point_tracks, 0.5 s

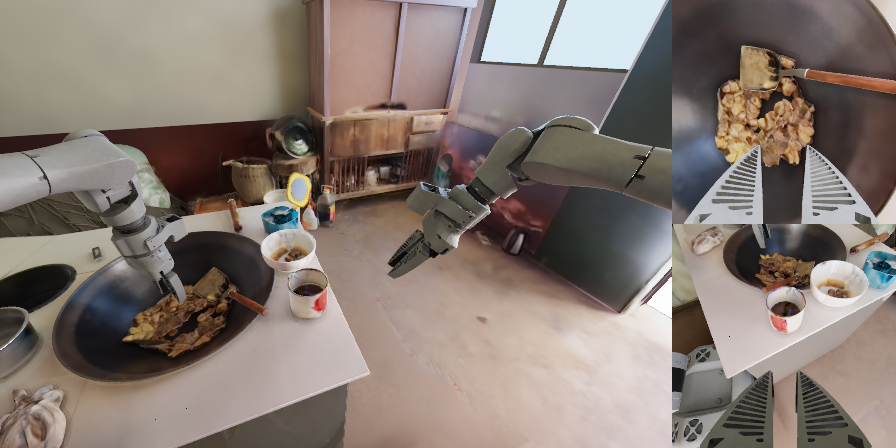R 139 103 643, -54 66 53, 16 -54 83, 30. L -430 181 712, -5 75 66, 90 32 -30, 55. Base. Camera 621, 2 -84 -55
0: (431.1, 235.1, 0.580)
1: (394.8, 274.6, 0.622)
2: (394.4, 260.4, 0.664)
10: (154.7, 262.8, 0.633)
11: (182.7, 298.7, 0.701)
12: (162.1, 287.3, 0.723)
base: (0.000, 0.000, 0.000)

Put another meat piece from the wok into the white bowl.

0: (431.1, 235.3, 0.580)
1: (394.8, 275.1, 0.621)
2: (394.4, 260.3, 0.665)
10: (129.8, 293.0, 0.627)
11: (157.4, 328.9, 0.689)
12: (136.4, 316.3, 0.710)
